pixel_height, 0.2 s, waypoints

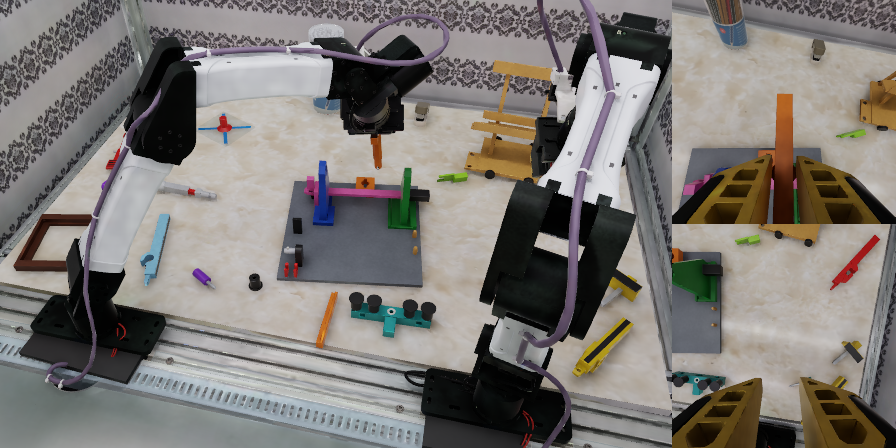R 302 506 614, 3 91 41, 100 -1 -6, 25. L 66 575 841, 13 69 71, 99 -9 -9, 16. Camera 755, 0 70 71, 100 1 0

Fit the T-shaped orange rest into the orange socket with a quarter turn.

R558172249500499500500 L369135146497498511485
